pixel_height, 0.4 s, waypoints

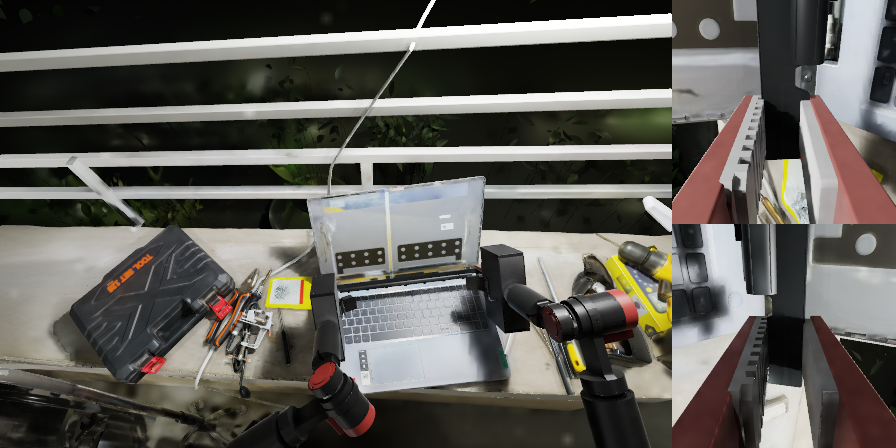R 229 765 329, -5 79 61, -7 -61 79, 12. L -98 770 302, -7 68 73, 6 73 -68, 12. Camera 844, -9 85 52, 99 11 0

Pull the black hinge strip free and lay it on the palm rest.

R498324075487501500488 L334344071487500500488
